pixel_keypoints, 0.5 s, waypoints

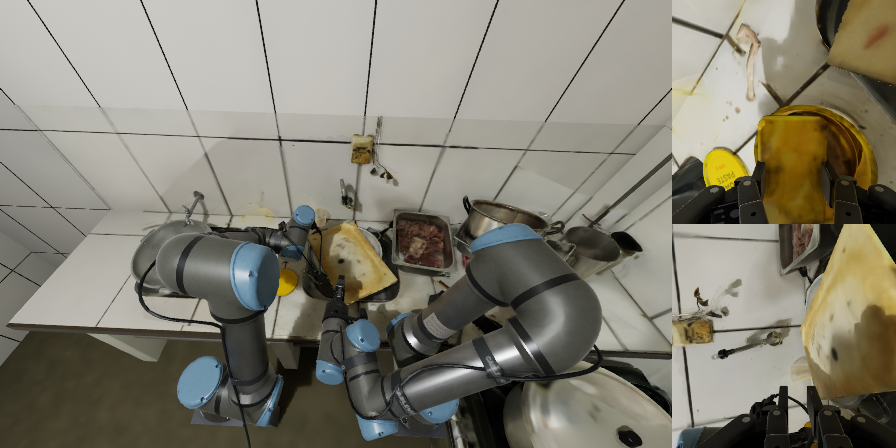R 18 198 884, 12 -55 82, -8 82 56, 20. L -218 77 1139, -34 35 87, 64 77 -6, 50. Camera 984, 1 -67 -75

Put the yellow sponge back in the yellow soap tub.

R501627500506580503505588497 L457515506454531507450524504
